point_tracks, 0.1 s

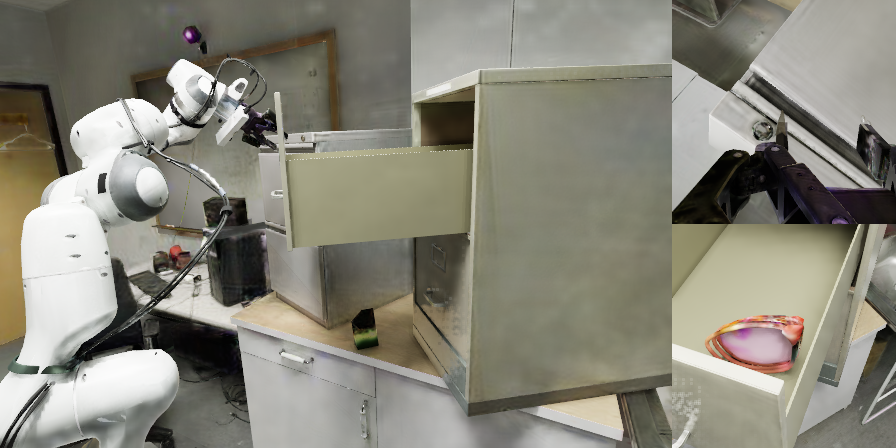R -178 -260 1135, 72 42 56, -69 44 57, 55. Camera 659, -5 -97 -23
0: (246.7, 119.2, 1.069)
1: (286.8, 134.3, 1.114)
2: (272.3, 147.9, 1.157)

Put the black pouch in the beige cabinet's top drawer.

0: (247.1, 151.5, 1.118)
1: (286.1, 165.0, 1.147)
2: (274.1, 176.8, 1.198)
